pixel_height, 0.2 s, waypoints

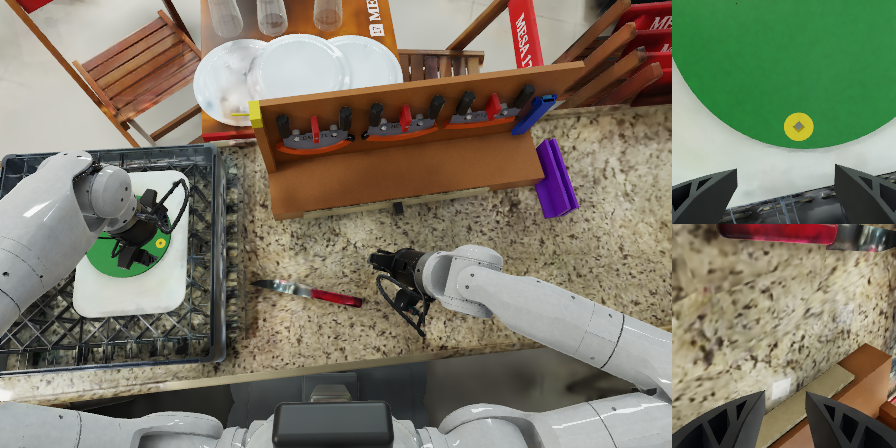R 99 851 198, -50 80 32, -83 -55 9, 23. L -339 814 217, 1 100 -4, 19 4 98, 63. Camera 974, 1 95 30, 100 -1 0

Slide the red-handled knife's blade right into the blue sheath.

R373263119478526517506 L125234167502498501508
